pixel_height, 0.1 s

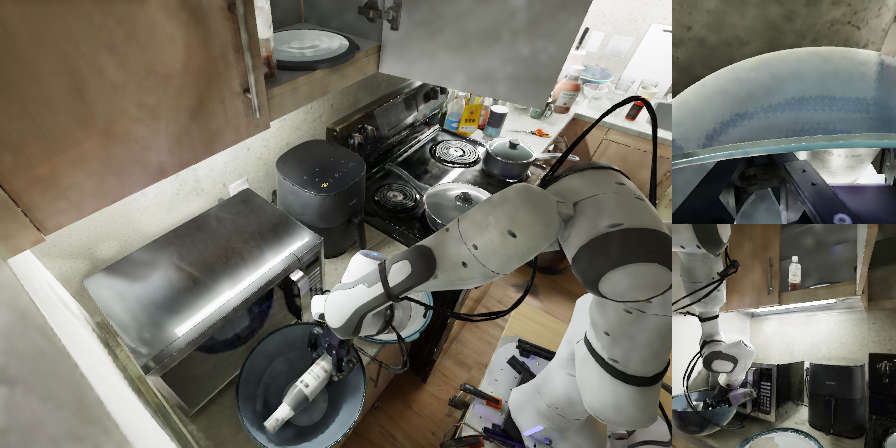R -34 859 347, -34 86 -39, 75 0 -66, 55. Camera 930, 0 70 71, 100 0 0

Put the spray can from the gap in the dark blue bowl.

R319374067500500500460
